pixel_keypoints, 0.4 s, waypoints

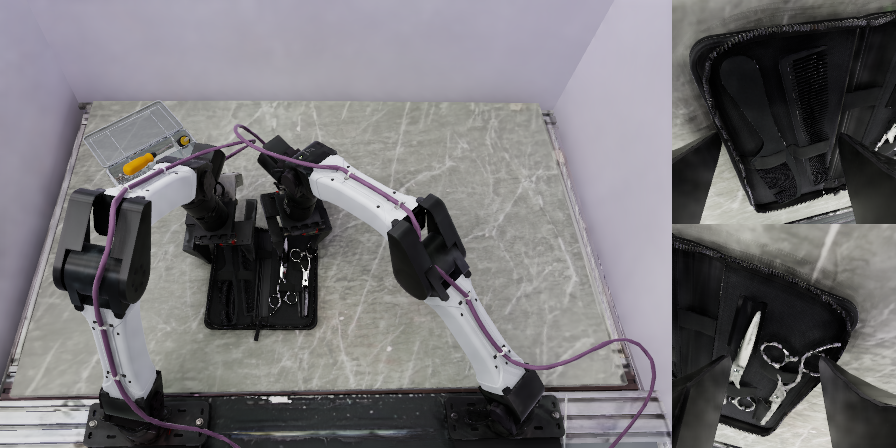R -81 40 1053, -21 43 88, 93 -18 31, 66. L -212 61 1045, 20 44 87, 98 -7 -19, 88. Camera 960, 4 -51 -86

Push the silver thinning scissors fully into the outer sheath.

R468490492438536492476524492 L374508504426543501375548506
